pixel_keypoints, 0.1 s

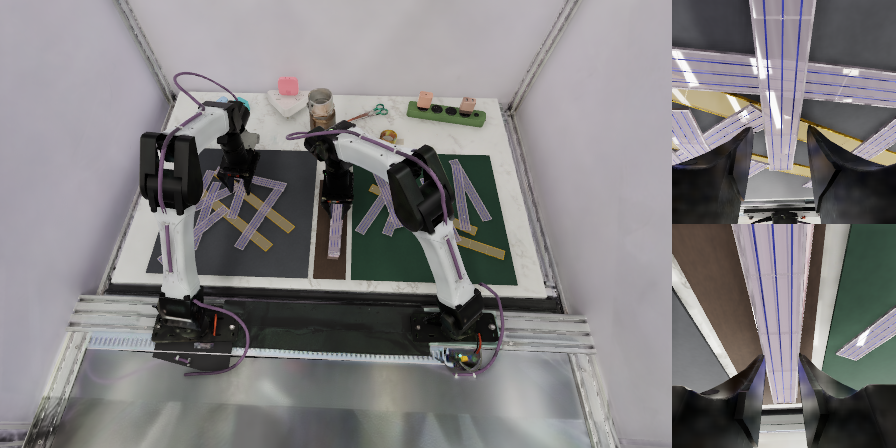R 2 -30 968, 2 50 86, 100 7 -6, 27. L -276 -104 1030, 0 51 86, 99 14 -8, 45. Camera 866, -1 -49 -87

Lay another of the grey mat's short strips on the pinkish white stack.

R500443498493481498508483499 L394405500417448500392444501
